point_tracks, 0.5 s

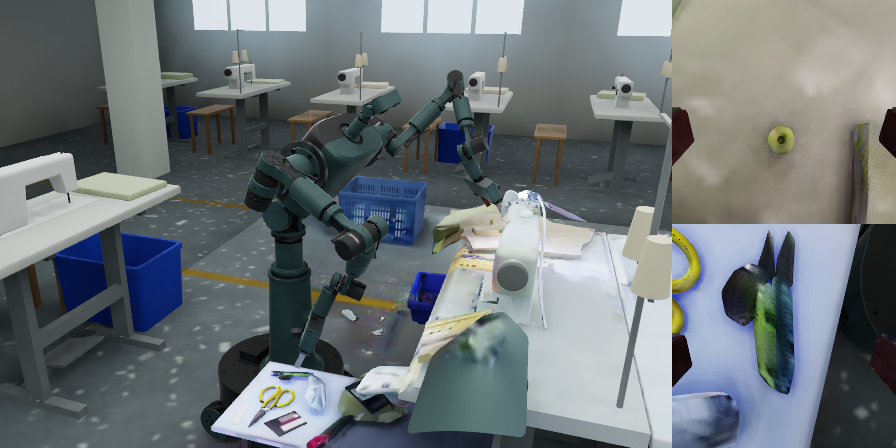R -107 400 1802, -37 85 36, 11 -35 93, 86. L 601 -64 2241, 54 70 47, 34 32 -88, 85. Base. Head 5 60. Camera 806, 0 -94 -34
0: (315.0, 324.0, 1.758)
1: (297.9, 365.0, 1.753)
2: (303.6, 345.8, 1.851)
10: (481.1, 183.9, 2.185)
11: (502.8, 211.3, 2.194)
12: (486.8, 203.0, 2.287)
base: (0.000, 0.000, 0.000)
head: (0.087, 1.047)

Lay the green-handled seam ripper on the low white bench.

done
